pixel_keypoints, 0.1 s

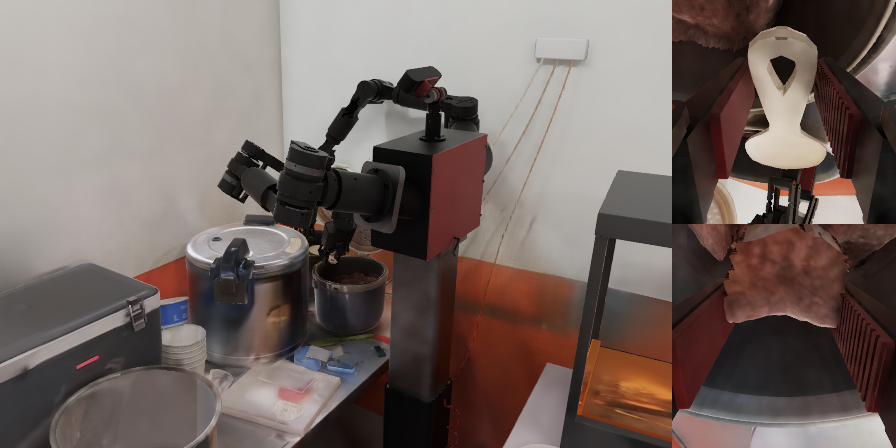R -136 107 2260, -14 96 24, 69 27 -67, 48. L -19 123 2032, -15 55 82, -93 20 -31, 33. Camera 1045, 0 -94 -34

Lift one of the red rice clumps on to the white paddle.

R468491498459533497469539501 L500527500491555503498554498
